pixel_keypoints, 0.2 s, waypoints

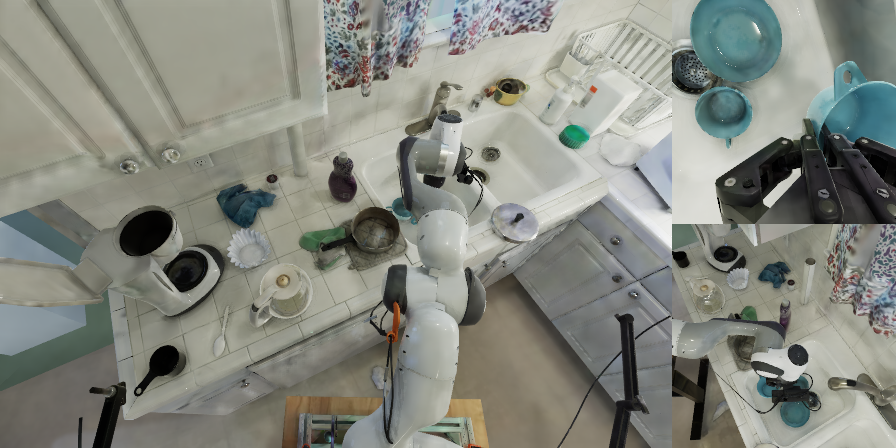R 320 -67 1179, 2 65 76, 3 76 -65, 3. Camera 1205, -1 -51 -86

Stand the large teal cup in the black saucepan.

R591418411582458416583462421
